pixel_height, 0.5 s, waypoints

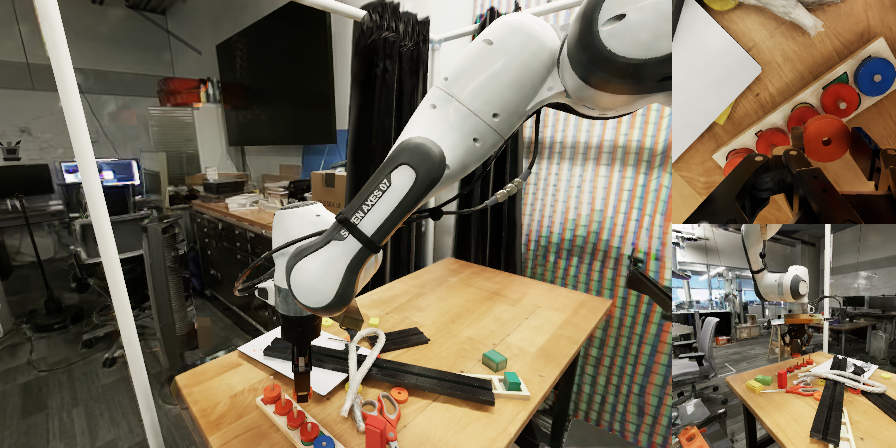R -73 438 512, -1 100 0, 12 0 -99, 36. Camera 530, -1 24 97, 100 3 0

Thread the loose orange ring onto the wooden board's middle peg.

R295395071500507499465
